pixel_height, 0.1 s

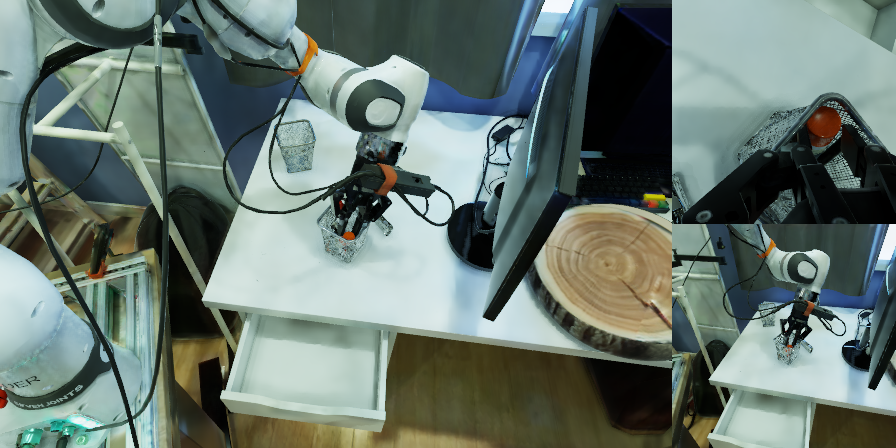R 27 661 513, -30 88 -36, -91 -38 -18, 29. Camera 764, 0 78 62, 100 0 0

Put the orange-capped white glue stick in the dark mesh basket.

R349231101502500497499
